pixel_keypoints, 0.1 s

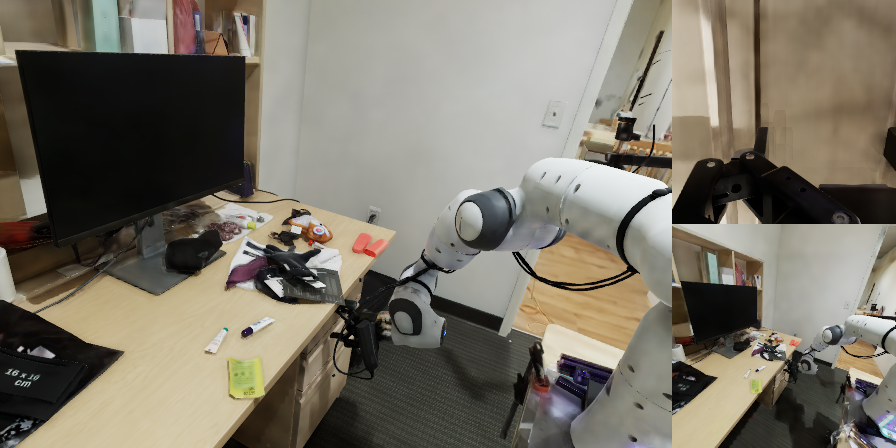R -23 292 1227, -87 3 48, -19 -94 -28, 84. Camera 597, 12 -90 -42

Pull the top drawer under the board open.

R537662496504678495496637499
